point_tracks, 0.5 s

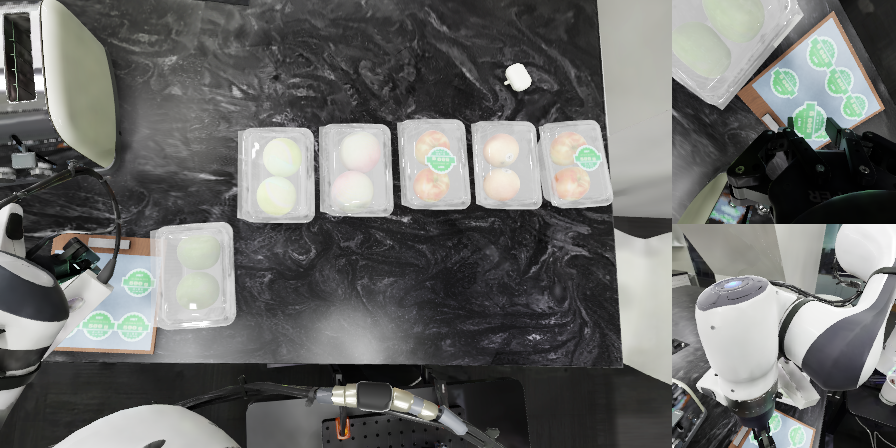R -406 90 571, -10 15 98, -67 72 -18, 48. Camera 700, 11 -13 -99
0: (23.3, 280.8, 0.453)
1: (97.4, 264.3, 0.577)
2: (63.3, 296.7, 0.565)

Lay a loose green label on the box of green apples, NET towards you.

0: (19.7, 280.1, 0.416)
1: (91.3, 275.6, 0.537)
2: (71.5, 282.2, 0.533)
